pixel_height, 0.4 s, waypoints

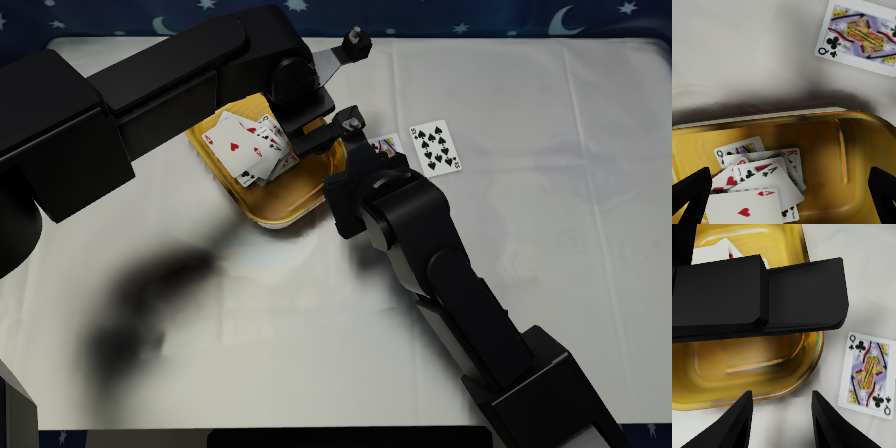R 10 632 276, -36 74 57, 87 6 48, 36. L -43 632 364, 13 99 9, 50 1 -87, 99. Camera 734, 0 95 32, 100 0 0

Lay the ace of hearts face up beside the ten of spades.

R333116100475483494508 L223125089492484513501
